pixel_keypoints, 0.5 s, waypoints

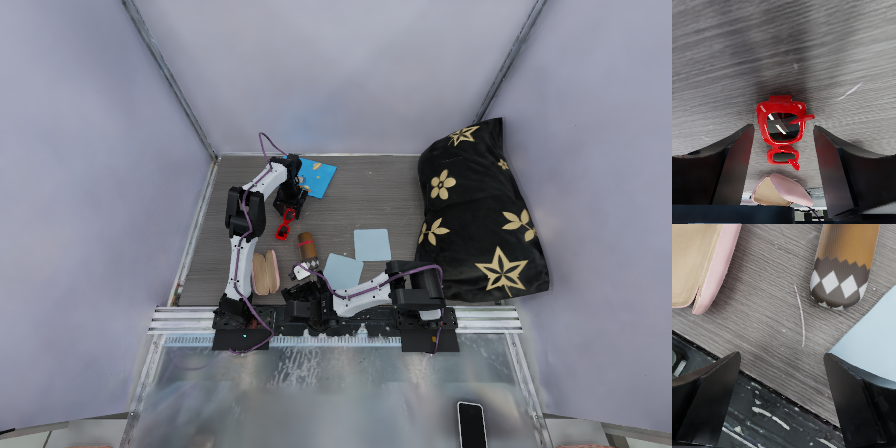R -106 228 922, -39 -33 86, 87 -43 24, 89. L -189 -42 1101, 1 50 86, 97 22 -14, 65. Camera 954, -1 -50 -87

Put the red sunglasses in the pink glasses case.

R481631500456609502482588499 L449459500460487502449482498
